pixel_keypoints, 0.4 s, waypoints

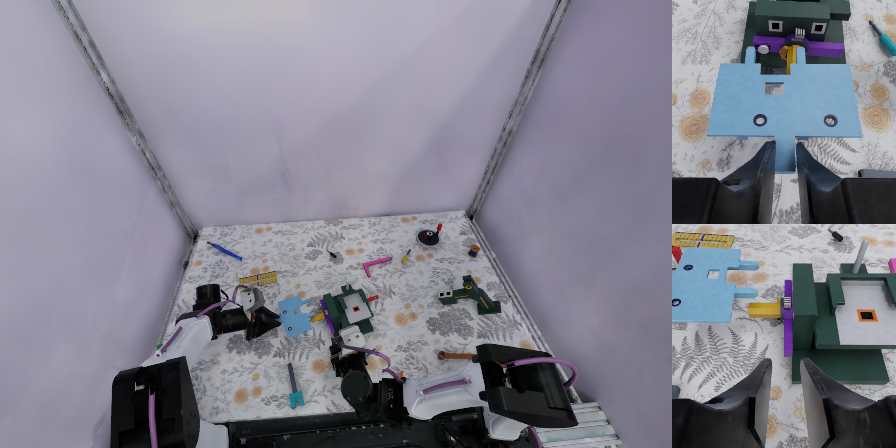R 5 299 758, -35 -57 74, 93 -28 23, 24. L -167 267 818, 89 -4 46, 37 64 -67, 16. Camera 879, -2 -70 -72

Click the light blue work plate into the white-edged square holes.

R520739500495675501509668499 L403660496449651495447641482
